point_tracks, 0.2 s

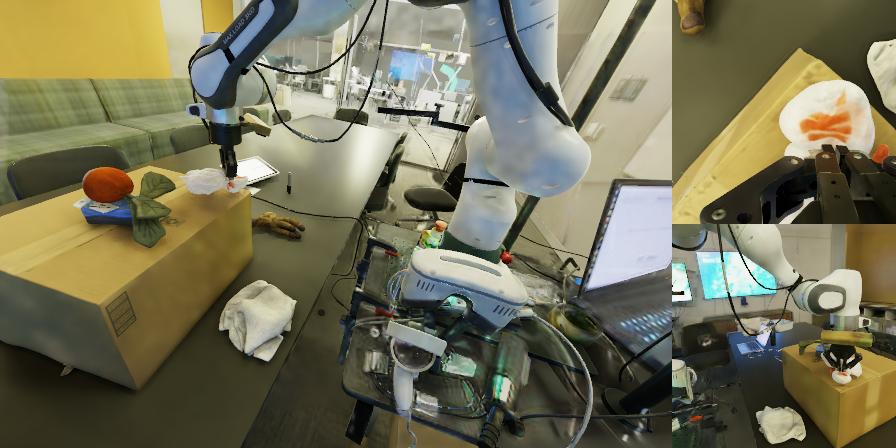R -302 -117 739, -13 84 52, 47 52 -71, 1. Camera 625, 15 -84 -52
0: (226.4, 140.4, 0.676)
1: (229.5, 181.4, 0.747)
2: (230.8, 184.4, 0.732)

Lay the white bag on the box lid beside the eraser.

0: (226.9, 144.3, 0.682)
1: (229.0, 184.8, 0.751)
2: (230.4, 187.7, 0.737)
